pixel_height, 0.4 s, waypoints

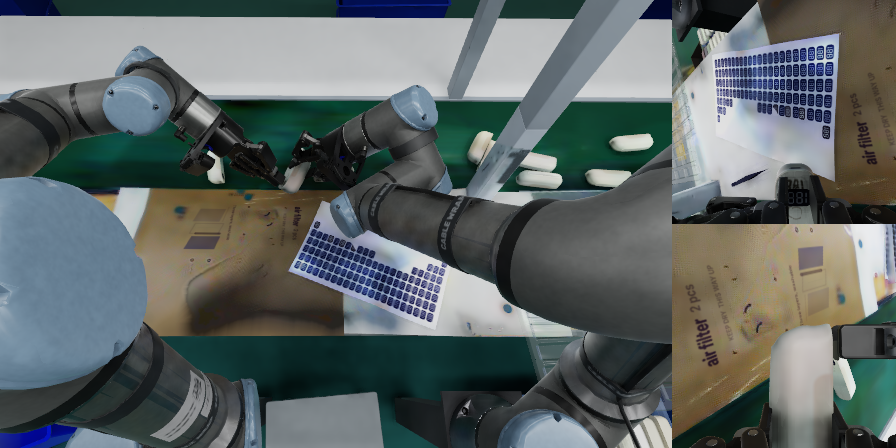R -80 633 441, -70 70 10, -67 -70 24, 39. L -127 612 402, 66 70 -25, -66 71 25, 18. Camera 774, 0 90 43, 100 0 0

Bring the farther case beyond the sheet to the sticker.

R300169141500500500461 L279181157500500500490
